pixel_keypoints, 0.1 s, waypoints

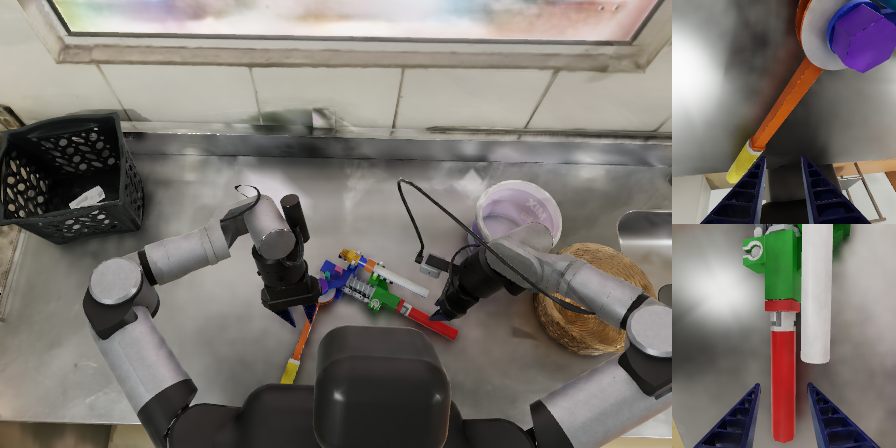R 217 190 1137, -44 49 75, 42 -63 66, 42. L -73 207 1102, 18 71 69, 98 -20 -5, 32. Camera 1181, 1 -40 -92

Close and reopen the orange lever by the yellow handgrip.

R632596500594643502602615498 L436651492462712475436706490
